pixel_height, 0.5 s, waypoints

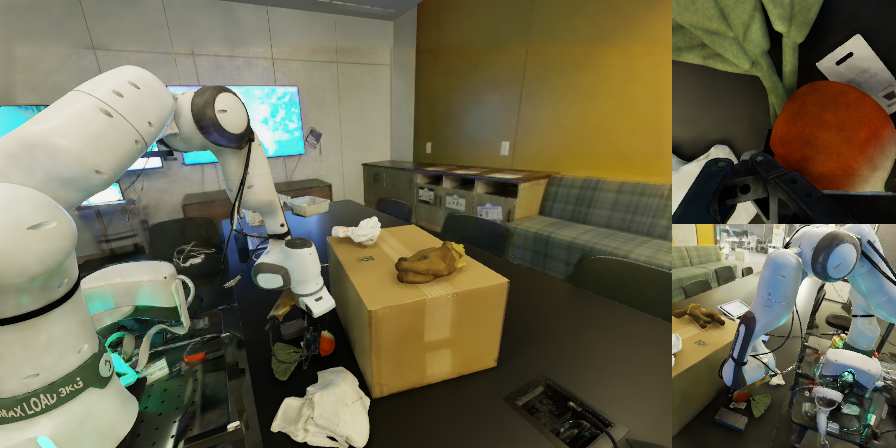R -83 589 650, 8 100 5, 22 -7 97, 72. Camera 613, -2 31 95, 100 6 0

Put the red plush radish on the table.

R327344022502501498461
